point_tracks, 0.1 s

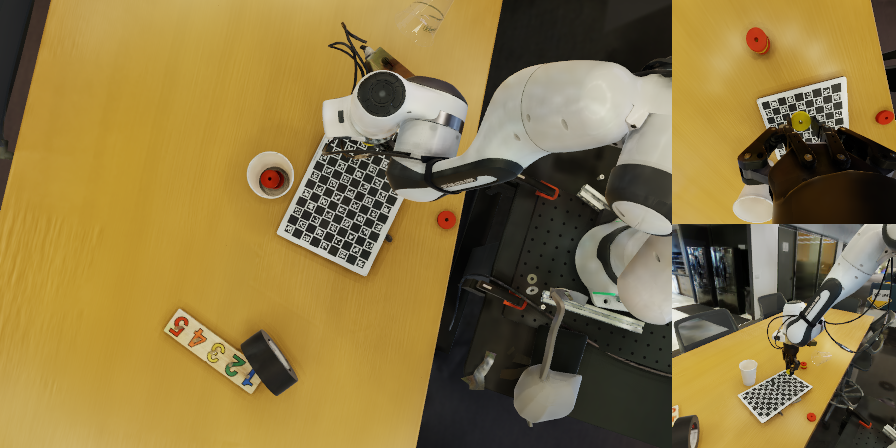R 65 -170 1409, 0 5 100, 75 66 -3, 36. Camera 1473, 0 -7 -100
0: (373.2, 123.8, 1.289)
1: (358.9, 126.0, 1.410)
2: (380.9, 144.9, 1.408)

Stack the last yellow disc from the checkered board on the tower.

0: (376.2, 98.1, 1.287)
1: (364.3, 106.1, 1.408)
2: (382.2, 120.9, 1.406)
